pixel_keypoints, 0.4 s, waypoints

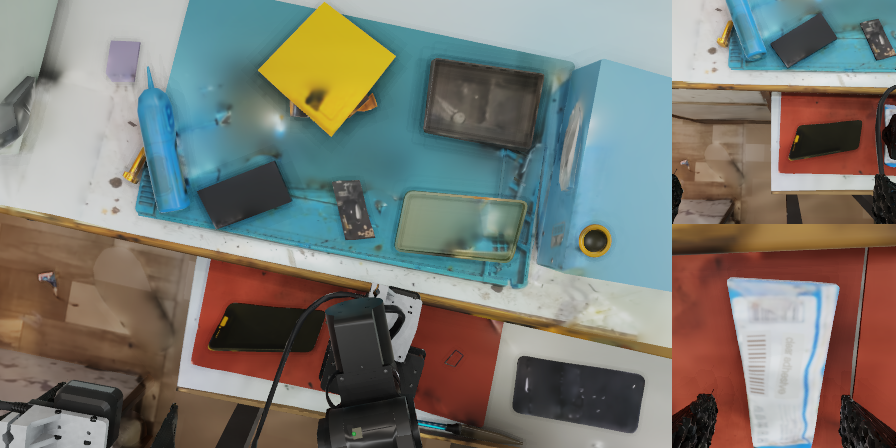R 43 153 819, 4 -12 99, 96 27 -1, 63. L -184 154 559, 12 -56 82, 98 19 -2, 94. Camera 831, -5 12 -99

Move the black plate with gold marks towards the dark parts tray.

R529702387493624400563630399 L199911501324773498191774505
